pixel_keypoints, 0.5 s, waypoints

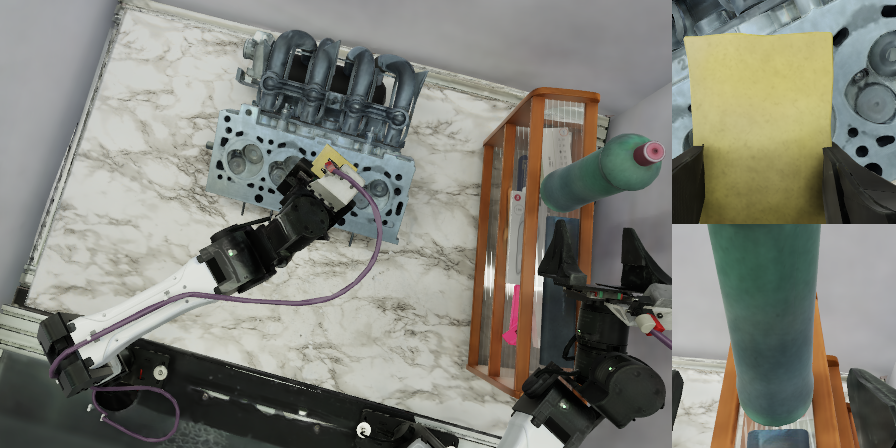R 351 14 664, 10 -99 0, 99 10 0, 87. L -25 -69 852, 45 -66 61, 75 64 14, 57. Camera 1072, 0 -14 -99

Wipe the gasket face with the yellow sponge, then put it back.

R751648500719509500801521500 L498511502551473497526424494
